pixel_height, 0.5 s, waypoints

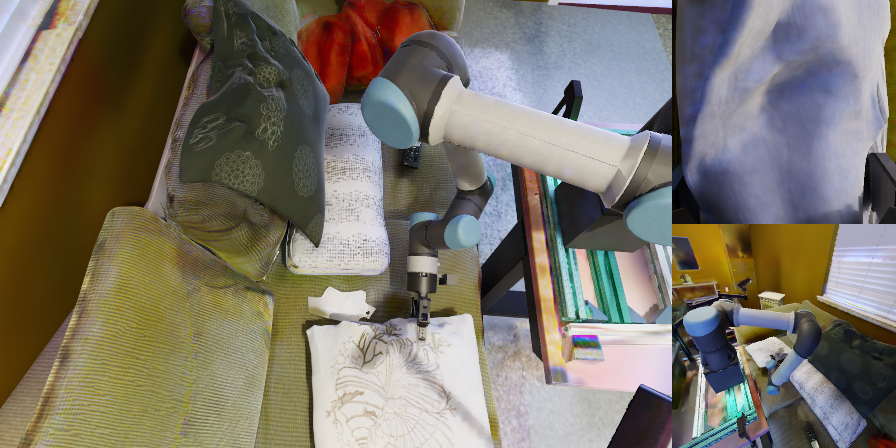R 197 1062 225, -8 31 -95, -3 -95 -30, 72. Camera 1154, 0 89 45, 100 0 0

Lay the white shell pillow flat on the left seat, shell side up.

R418337077498500500513
